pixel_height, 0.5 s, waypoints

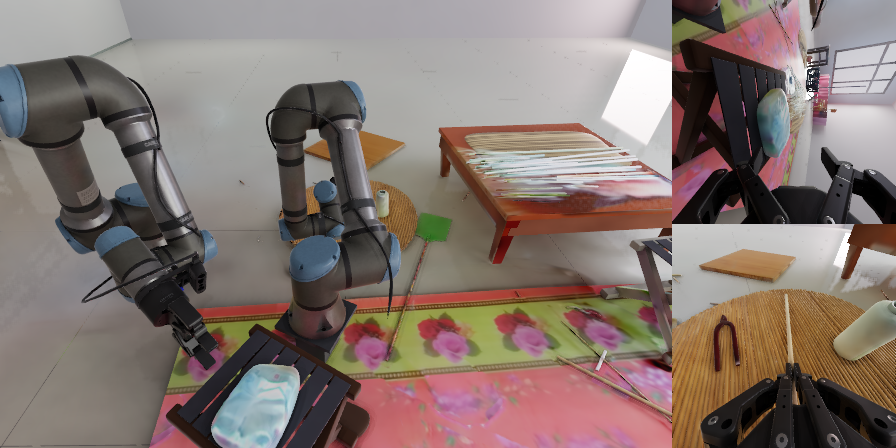R 47 848 1229, 29 68 67, 94 -7 -34, 7. L -220 580 378, 72 37 -58, 29 -93 -23, 88. Camera 908, 0 60 80, 100 0 0

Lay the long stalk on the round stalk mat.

R348212048500500500532 L213358328500500500500
